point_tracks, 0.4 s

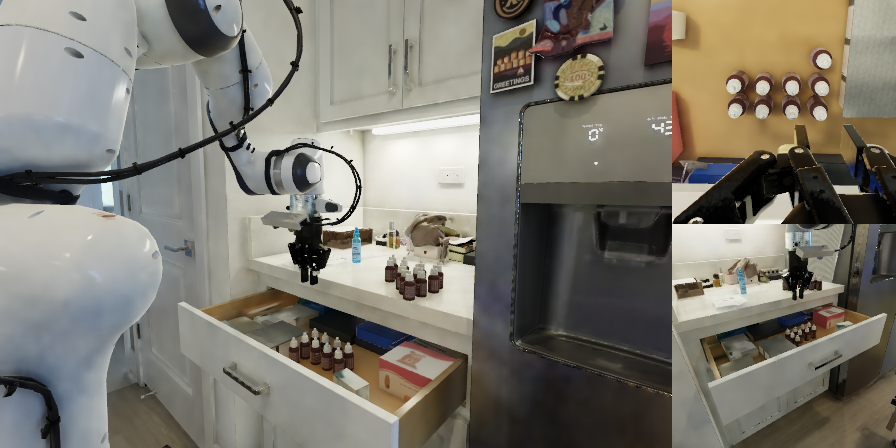R -68 140 906, 1 99 14, -73 -8 67, 29. Camera 278, 0 -99 -12
0: (308.2, 232.5, 0.890)
1: (316.0, 280.4, 0.890)
2: (302.9, 276.8, 0.923)

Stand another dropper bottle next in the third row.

0: (356.3, 206.0, 0.865)
1: (364.7, 255.2, 0.865)
2: (347.7, 253.1, 0.892)
